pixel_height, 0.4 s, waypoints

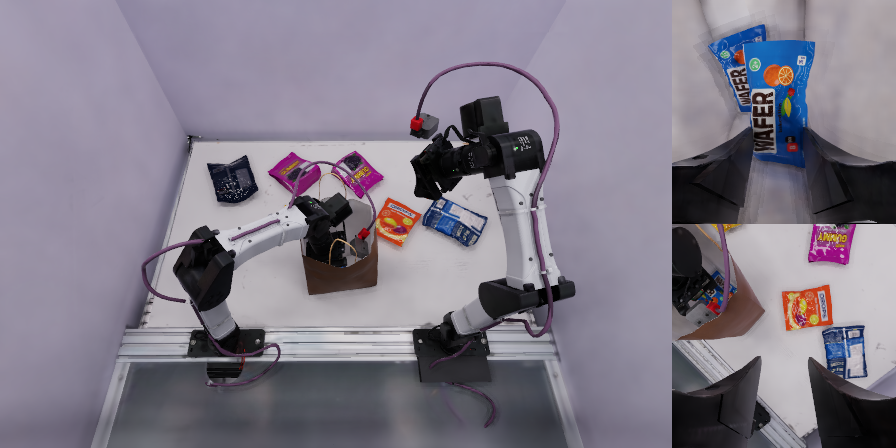R 203 610 449, -49 76 42, 65 1 76, 49. L -39 862 356, 24 97 -10, 4 -11 -99, 50. Camera 969, 0 87 49, 100 -1 0

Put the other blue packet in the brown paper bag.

R424184359500500500499 L321272062495505508496
